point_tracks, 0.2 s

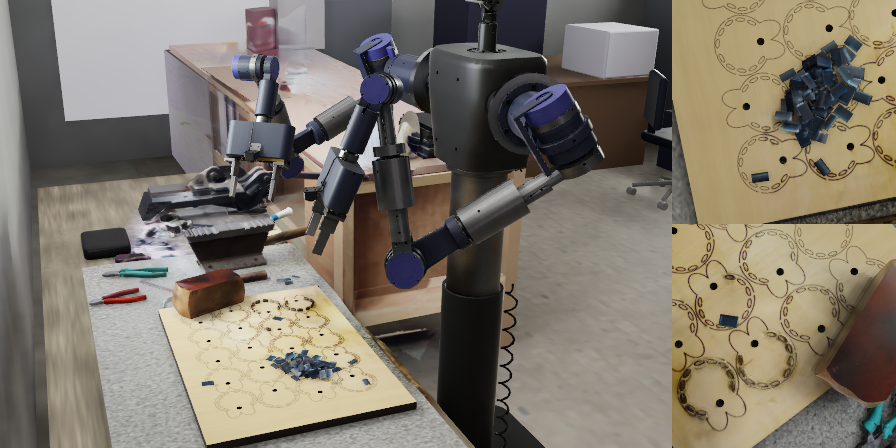R -197 -71 1883, -14 98 -13, -96 -10 26, 90. L -41 28 1554, -37 89 27, -16 -35 92, 90. Camera 889, 0 -94 -34
0: (259.8, 144.2, 1.899)
1: (274.0, 195.9, 1.869)
2: (230.4, 191.6, 1.897)
10: (338.0, 182.4, 1.522)
11: (311.2, 228.4, 1.605)
12: (319.1, 249.1, 1.503)

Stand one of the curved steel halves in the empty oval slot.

0: (260.7, 144.3, 1.889)
1: (275.6, 195.9, 1.858)
2: (231.5, 192.1, 1.885)
10: (337.9, 182.3, 1.522)
11: (311.1, 228.4, 1.605)
12: (319.0, 249.0, 1.503)
